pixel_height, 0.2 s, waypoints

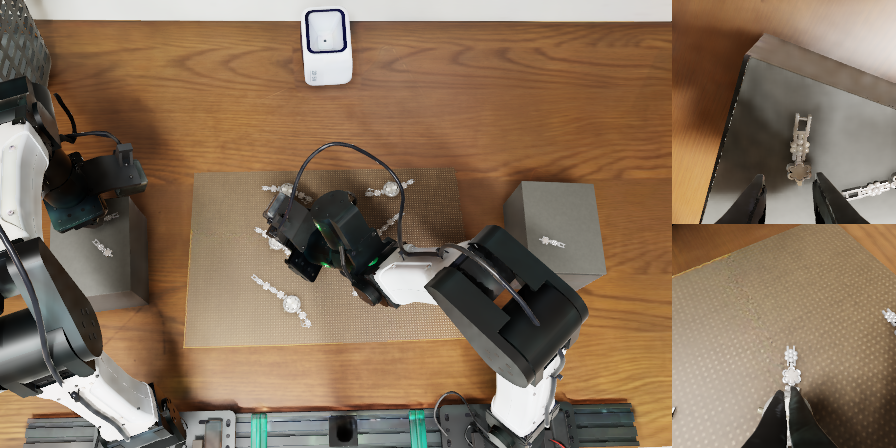R -67 869 309, -72 59 36, 45 0 89, 2. L -337 783 309, 0 100 -2, 48 -2 -88, 22. Camera 903, 3 93 36, 100 -3 0

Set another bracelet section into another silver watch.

R278237034 L096218118500502500501
